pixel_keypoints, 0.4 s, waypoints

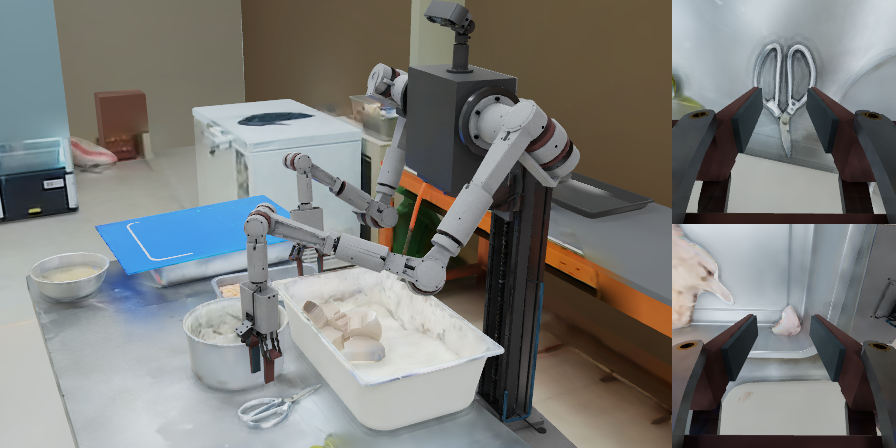R -69 145 2054, 6 98 20, 93 -13 34, 49. L -152 304 1530, 0 94 34, -64 -26 72, 40. Camera 915, 0 -94 -34

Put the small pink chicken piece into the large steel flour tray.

R470544508459609508485603509 L425640501418709502436727499
